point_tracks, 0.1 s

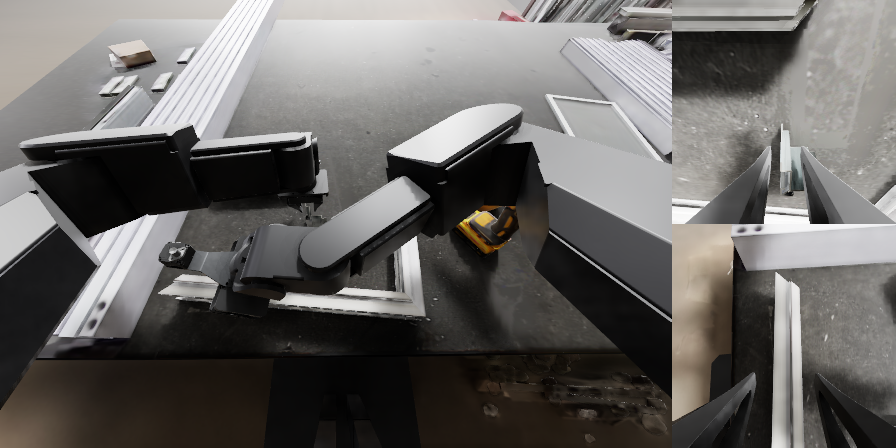R -169 104 362, -59 37 72, 8 -85 51, 58. L -68 -41 520, 0 51 86, 100 -8 4, 29. Base. Camera 481, 0 -50 -87
0: (260.0, 269.7, 0.276)
1: (228.6, 309.5, 0.342)
2: (243.5, 263.4, 0.382)
10: (300.9, 171.6, 0.417)
11: (318.0, 206.4, 0.521)
12: (297.8, 207.9, 0.519)
base: (0.000, 0.000, 0.000)

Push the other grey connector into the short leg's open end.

0: (260.0, 270.2, 0.276)
1: (228.4, 310.4, 0.342)
2: (243.7, 263.3, 0.383)
10: (301.0, 171.4, 0.416)
11: (318.2, 206.2, 0.521)
12: (297.7, 207.7, 0.518)
